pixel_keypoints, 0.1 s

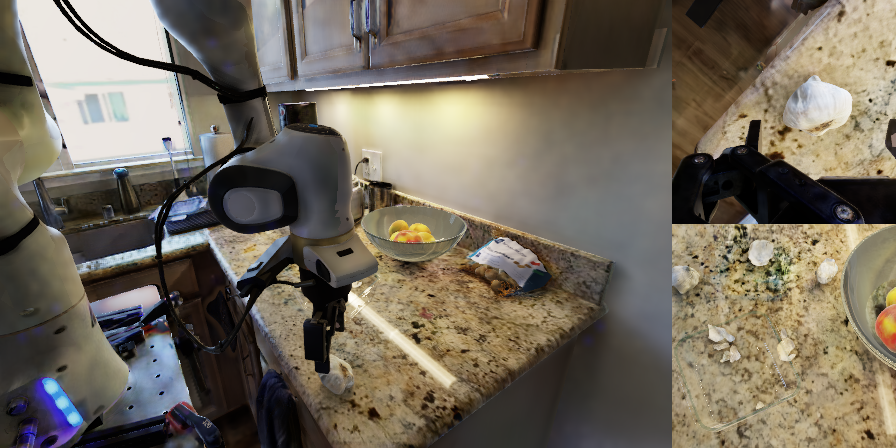R -8 202 531, 5 93 37, 25 -37 90, 88. Camera 464, -5 -93 -37

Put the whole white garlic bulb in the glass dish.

R495595501490729503507657502
